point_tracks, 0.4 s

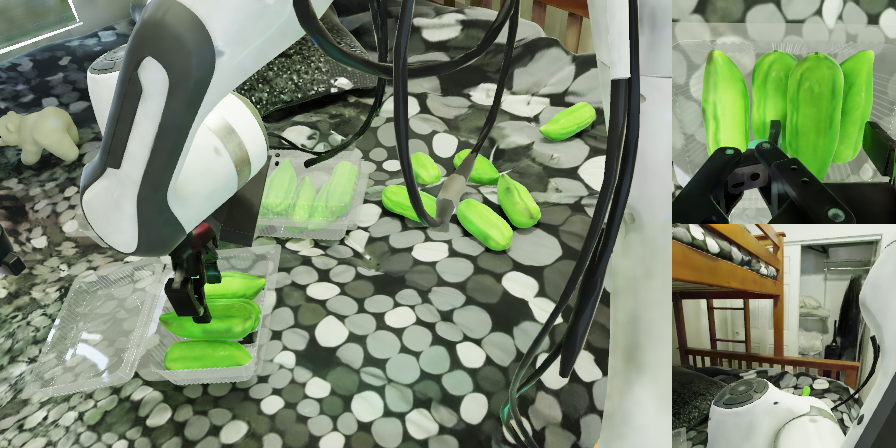R -166 96 818, 9 73 67, -6 68 -73, 63. Camera 724, -10 -74 -67
0: (183.9, 230.5, 0.737)
1: (214.1, 274.4, 0.848)
2: (200.9, 323.3, 0.788)

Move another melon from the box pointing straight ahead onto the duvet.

0: (188.1, 257.0, 0.767)
1: (216.9, 296.3, 0.878)
2: (204.5, 344.8, 0.818)
